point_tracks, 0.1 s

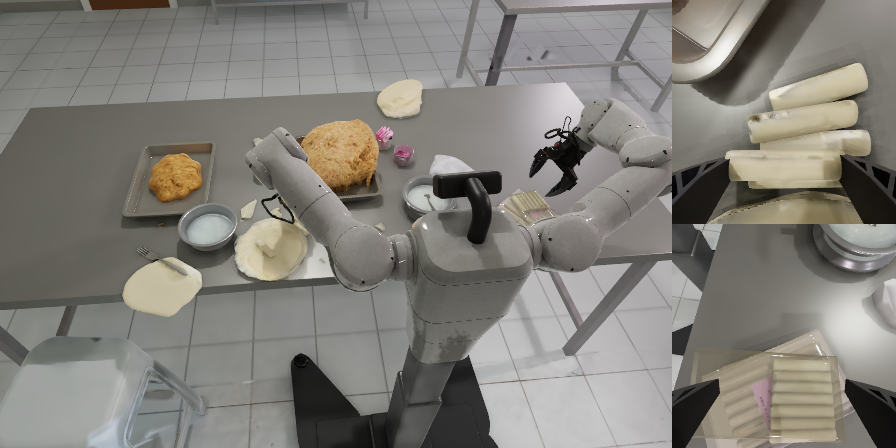R 642 -123 1389, -43 68 59, -25 -72 65, 89. L -122 -17 1483, 13 57 81, 67 55 -49, 78. Camera 1125, 0 -67 -75
0: (570.4, 154.7, 1.317)
1: (551.8, 196.5, 1.353)
2: (532.5, 173.1, 1.424)
10: (292.0, 196.8, 1.385)
11: (309.0, 227.2, 1.459)
12: (290.2, 211.1, 1.507)

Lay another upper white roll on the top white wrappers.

0: (570.4, 154.7, 1.318)
1: (551.8, 196.5, 1.353)
2: (532.5, 173.1, 1.424)
10: (291.9, 193.9, 1.377)
11: (308.7, 224.5, 1.451)
12: (290.3, 208.7, 1.498)
